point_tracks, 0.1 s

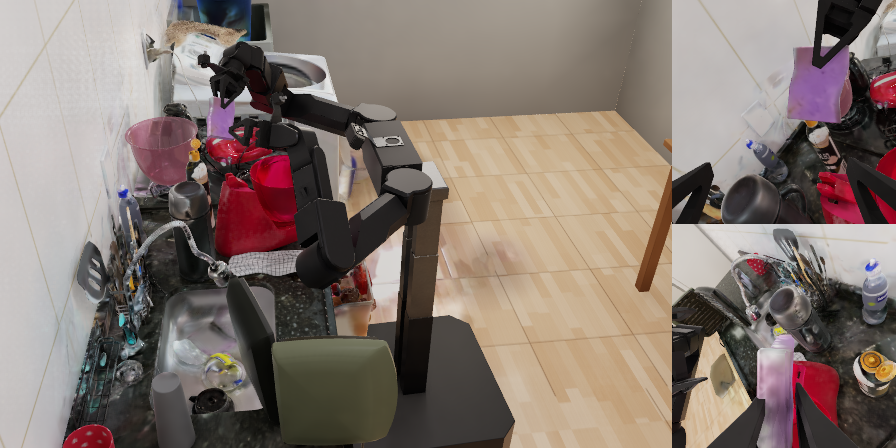R -309 -319 1904, -20 90 -39, -71 14 69, 19. L -226 -230 1780, -83 -16 54, 55 -2 84, 99. Base. Camera 1317, 0 -83 -56
0: (232.7, 69.2, 1.951)
1: (225.4, 103.7, 1.891)
2: (216.8, 107.4, 1.917)
10: (283.7, 137.0, 1.715)
11: (261.3, 134.5, 1.829)
12: (230.2, 130.1, 1.730)
base: (0.000, 0.000, 0.000)

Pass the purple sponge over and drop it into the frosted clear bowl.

0: (228.0, 63.6, 1.957)
1: (217.0, 100.4, 1.912)
2: (213.1, 102.0, 1.928)
10: (282.8, 141.6, 1.699)
11: (257.3, 136.6, 1.808)
12: (227.7, 137.1, 1.706)
base: (0.000, 0.000, 0.001)
